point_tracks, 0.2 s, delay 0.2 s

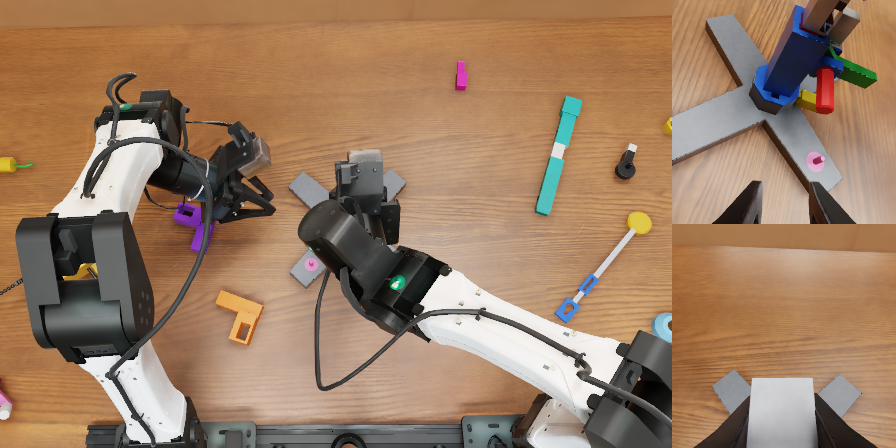R 24 -53 788, -8 -63 77, 100 -9 4, 26. L -104 -32 844, 79 28 55, 18 75 -64, 25. Camera 913, 0 -34 -94
0: (364.2, 242.9, 0.696)
1: (337.0, 187.2, 0.788)
2: (370.1, 184.3, 0.789)
10: (190.0, 176.2, 0.778)
11: (266.9, 213.7, 0.830)
12: (263.8, 191.9, 0.859)

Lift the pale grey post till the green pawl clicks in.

0: (363.4, 244.8, 0.701)
1: (330.9, 189.2, 0.791)
2: (374.5, 185.4, 0.794)
10: (190.0, 176.2, 0.778)
11: (266.9, 213.6, 0.830)
12: (263.8, 192.1, 0.858)
